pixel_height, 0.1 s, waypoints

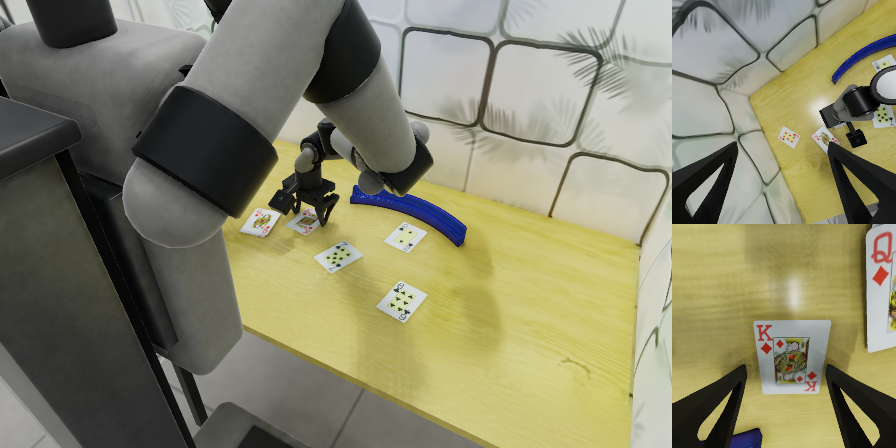R -61 628 809, 0 100 1, -82 -1 58, 75. L -154 242 843, 29 80 52, 48 35 -80, 89. Camera 644, 0 63 78, 100 0 0

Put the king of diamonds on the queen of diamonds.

R310217012500500500502 L251037400
